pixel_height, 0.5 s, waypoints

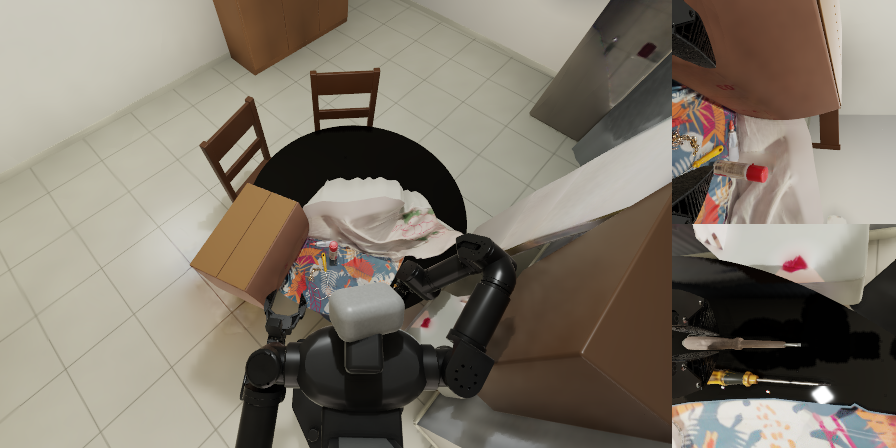R 317 1316 385, 18 96 20, -75 0 66, 15. L -177 1140 310, 12 25 96, 99 1 -13, 92. Camera 1340, 0 89 46, 100 0 0

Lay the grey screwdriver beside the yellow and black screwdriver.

R407284014501500500515
